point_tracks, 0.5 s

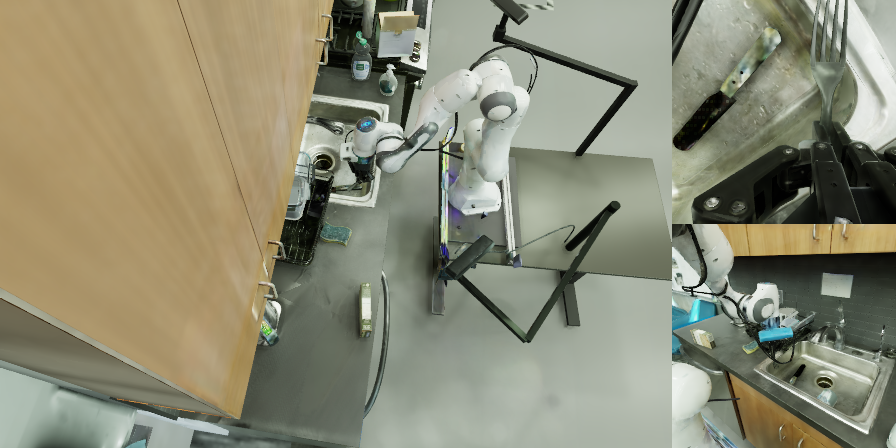R 95 -176 1952, -2 47 88, 67 66 -33, 9. Camera 1856, 1 -45 -89
0: (361.8, 162.8, 1.846)
1: (357.3, 177.8, 1.957)
2: (362.3, 182.4, 1.948)

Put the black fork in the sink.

0: (354.7, 161.3, 1.934)
1: (350.4, 177.1, 2.041)
2: (354.0, 179.9, 2.035)
